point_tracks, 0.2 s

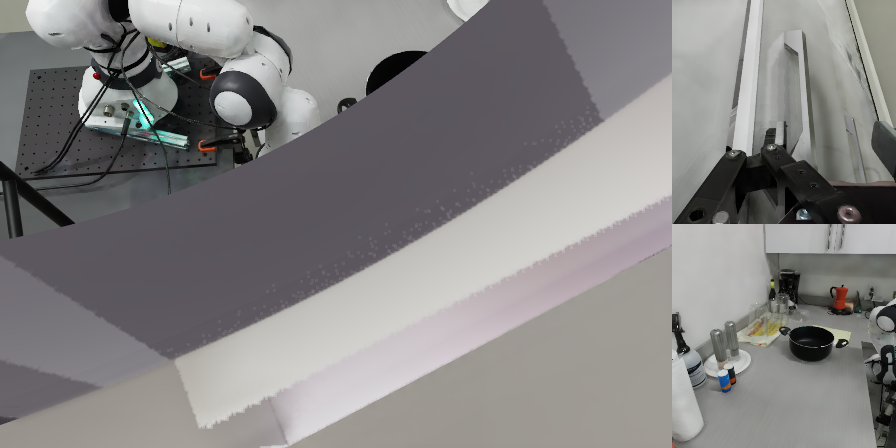R -230 227 1382, -58 79 19, -35 -46 82, 64. Camera 1100, 0 -38 -92
0: (274.1, 275.4, 1.358)
1: (252.0, 320.3, 1.347)
2: (245.3, 301.5, 1.416)

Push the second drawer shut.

0: (278.6, 281.4, 1.357)
1: (260.3, 328.5, 1.340)
2: (251.6, 311.2, 1.410)
